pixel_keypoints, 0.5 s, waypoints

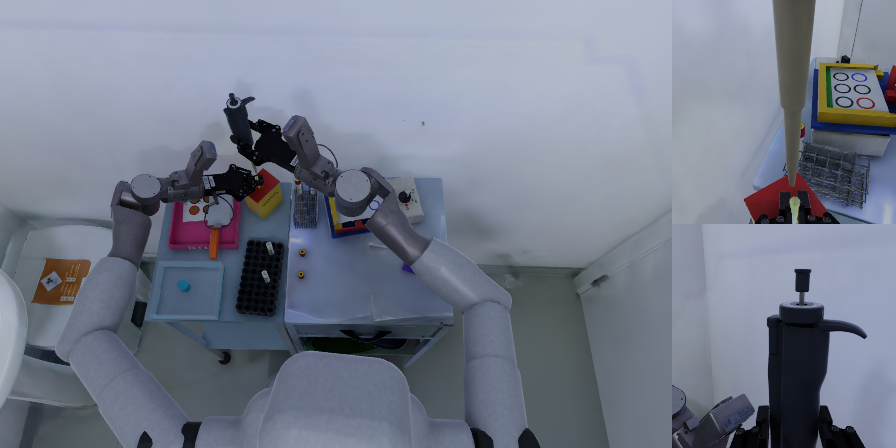R -187 -184 956, -86 -48 18, 52 -79 33, 38. L -184 -105 1145, 89 -14 44, 33 86 -38, 5. Camera 1134, 0 -40 -92

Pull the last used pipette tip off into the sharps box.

R457403495404368501410357488 L375443500426439502423431499
